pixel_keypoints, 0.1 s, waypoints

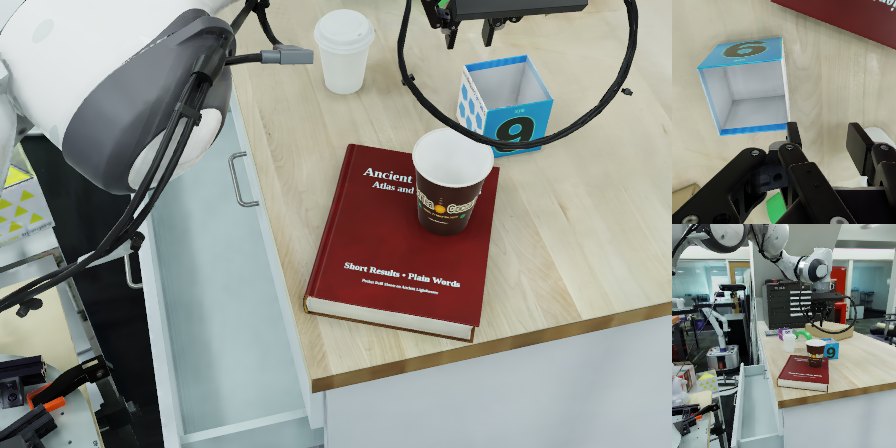R 157 -221 1048, -2 46 89, -99 9 -7, 40. Camera 871, 0 -63 -78

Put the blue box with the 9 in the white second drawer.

R662177567664273561622282557
